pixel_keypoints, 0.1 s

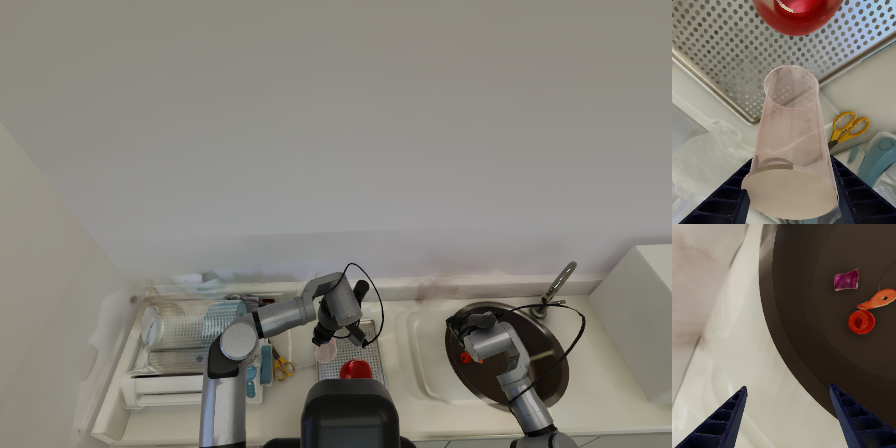R 404 374 1185, 4 20 98, 55 81 -19, 71. L -38 344 1093, -14 61 78, -50 64 -59, 61. Camera 1191, -3 -69 -72

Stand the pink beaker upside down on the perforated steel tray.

R631671504612650503628681504 L496639504485676506497648501
